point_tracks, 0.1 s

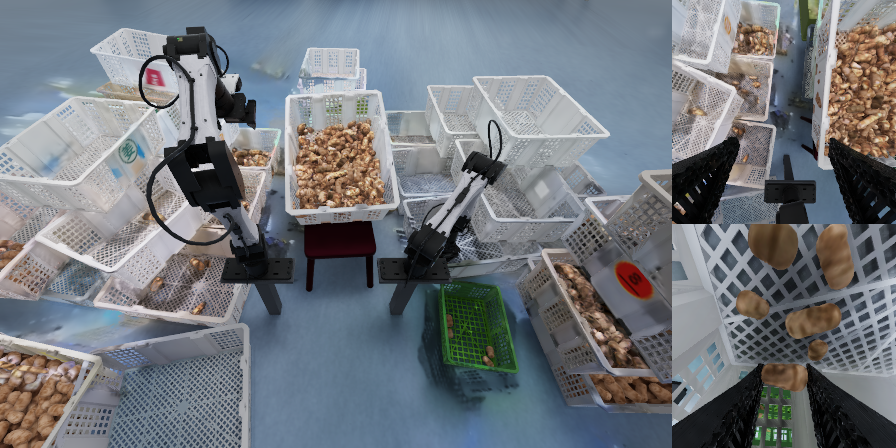R 433 158 1138, 3 75 66, 97 -17 15, 44. L -272 -270 750, 1 19 98, 100 -2 -1, 94. Camera 1039, 1 -62 -78
0: (447.2, 241.5, 1.059)
1: (433.3, 263.6, 1.133)
2: (447.4, 260.6, 1.143)
10: (217.2, 96.9, 0.633)
11: (257.1, 124.7, 0.750)
12: (215.5, 125.7, 0.751)

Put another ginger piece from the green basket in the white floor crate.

0: (448.9, 237.8, 1.045)
1: (433.7, 260.8, 1.118)
2: (450.1, 257.2, 1.129)
10: (217.2, 96.9, 0.632)
11: (257.1, 124.7, 0.750)
12: (215.5, 125.6, 0.751)
